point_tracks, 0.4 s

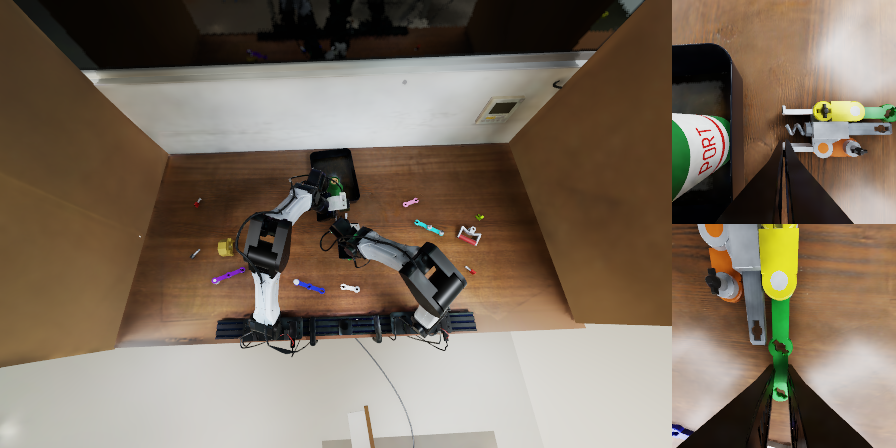R 52 106 915, -3 22 98, 100 -5 5, 14. L -2 -41 952, 52 25 82, 10 93 -35, 3. Camera 910, -1 -37 -93
0: (352.7, 247.7, 0.798)
1: (345.2, 251.6, 0.914)
2: (353.8, 251.1, 0.915)
10: (318.3, 204.3, 0.854)
11: (335.8, 216.4, 0.948)
12: (335.3, 211.1, 0.956)

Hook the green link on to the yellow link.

0: (348.0, 246.5, 0.802)
1: (346.3, 248.6, 0.921)
2: (351.4, 249.6, 0.919)
10: (318.8, 204.6, 0.855)
11: (336.3, 216.8, 0.948)
12: (335.8, 212.3, 0.956)
